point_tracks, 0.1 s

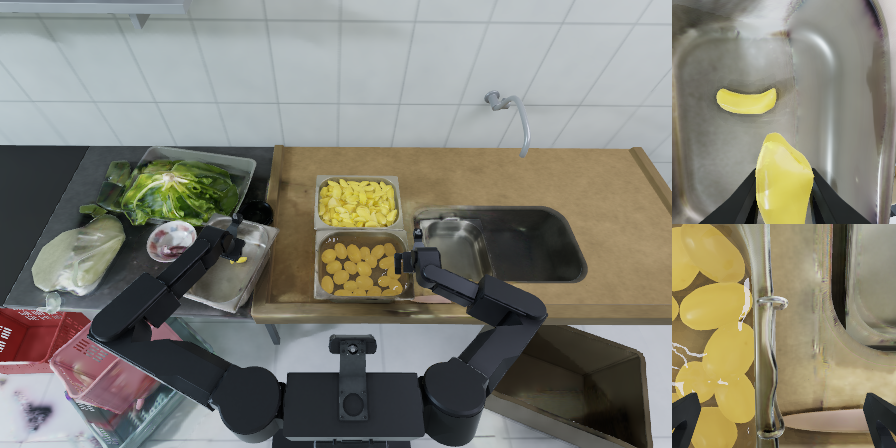R 260 143 1195, 0 28 96, 100 0 0, 100. L -327 95 1161, 7 33 94, 95 27 -17, 30. Camera 1352, 1 -56 -83
0: (422.0, 260.2, 1.080)
1: (395.7, 266.8, 1.195)
2: (431.5, 266.9, 1.196)
10: (221.8, 242.7, 1.048)
11: (242.4, 255.3, 1.157)
12: (228.5, 250.9, 1.165)

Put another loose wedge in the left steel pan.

0: (422.0, 260.2, 1.080)
1: (395.7, 266.9, 1.195)
2: (431.4, 266.9, 1.196)
10: (216.8, 258.9, 1.084)
11: (236.6, 270.3, 1.192)
12: (223.7, 266.1, 1.200)
